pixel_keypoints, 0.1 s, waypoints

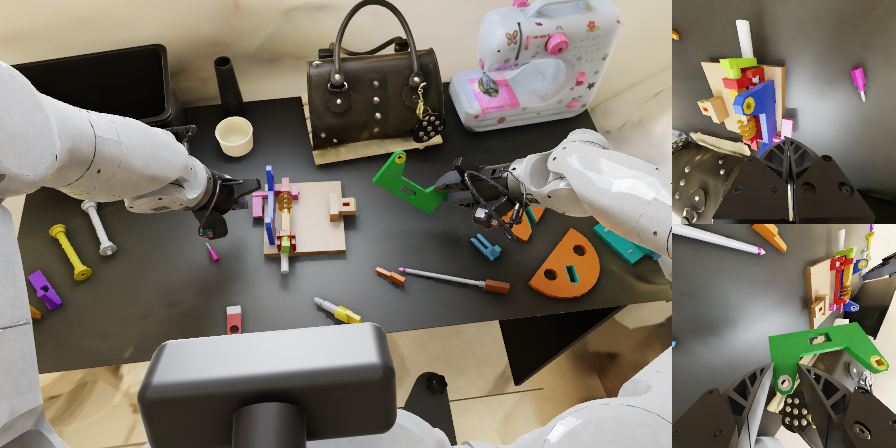R 199 -63 929, -61 5 79, -69 -53 -50, 29. L -170 -36 927, 30 13 95, -93 24 26, 0. Camera 856, 0 -51 -86

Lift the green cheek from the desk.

R662426508609437501602436514 L372451501402473501414467500
